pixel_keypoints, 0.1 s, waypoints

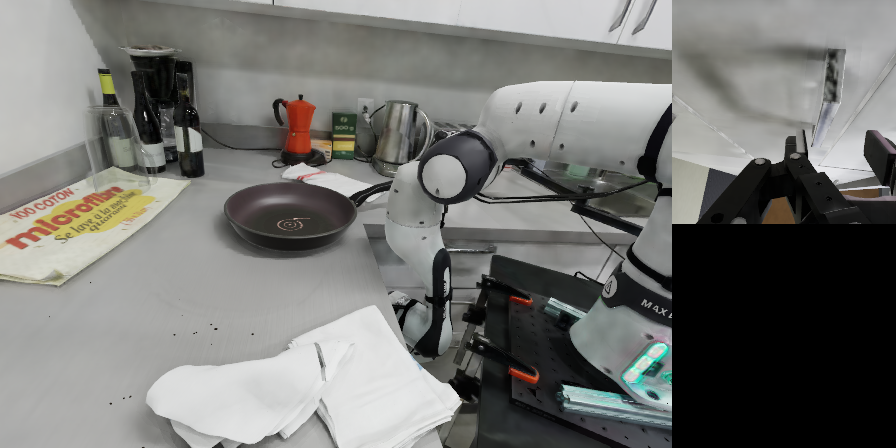R 331 252 996, 71 -18 69, 12 -92 -36, 47. Camera 805, 9 -89 -45

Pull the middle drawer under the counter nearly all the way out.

R583638526601629521605605528
